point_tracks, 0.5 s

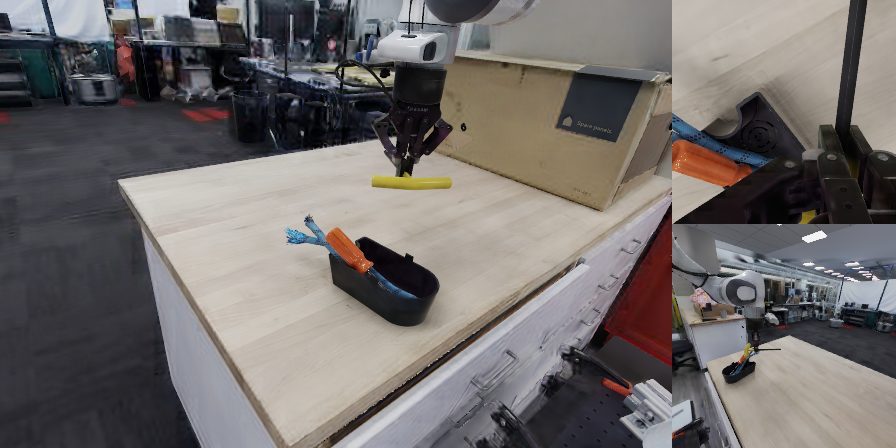R 115 -89 623, -8 88 48, 99 0 16, 10. Camera 393, 8 -88 -48
0: (417.1, 96.9, 0.566)
1: (395.5, 170.8, 0.621)
2: (412.7, 171.2, 0.626)

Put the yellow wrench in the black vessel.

0: (408.0, 102.6, 0.517)
1: (389.1, 183.5, 0.568)
2: (399.4, 182.0, 0.578)
